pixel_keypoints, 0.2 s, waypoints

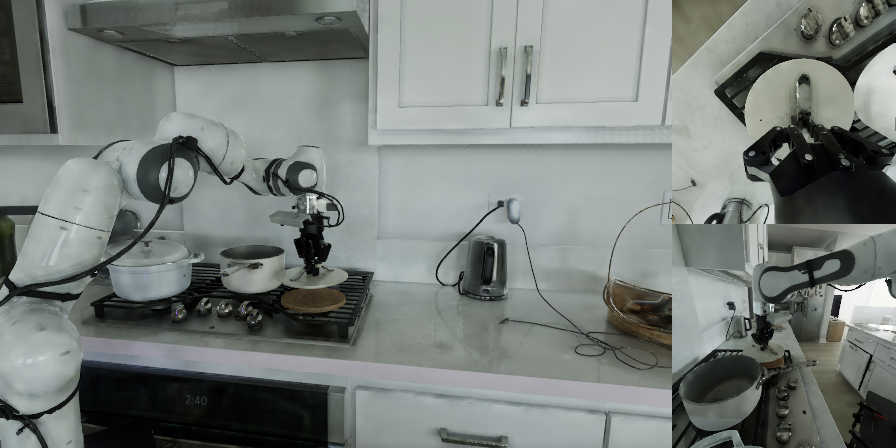R -67 132 1230, 1 99 17, -69 -11 71, 20. Camera 470, 0 -99 -17

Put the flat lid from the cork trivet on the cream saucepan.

R472465495474528501470527489
